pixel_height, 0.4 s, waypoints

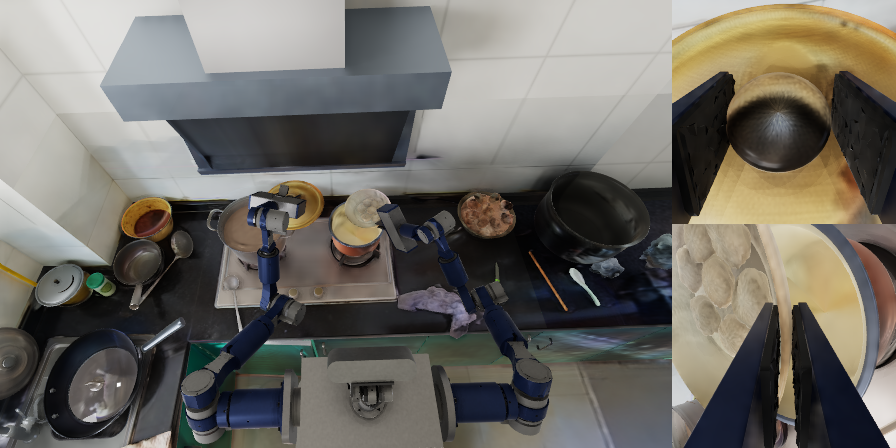R 132 1077 683, -31 74 60, 44 66 -60, 5. L -176 966 724, 18 68 71, 97 0 -25, 42. Camera 1338, -2 84 54, 100 3 0

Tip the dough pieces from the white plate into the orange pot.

R379223259504492493495 L291198371500501500458
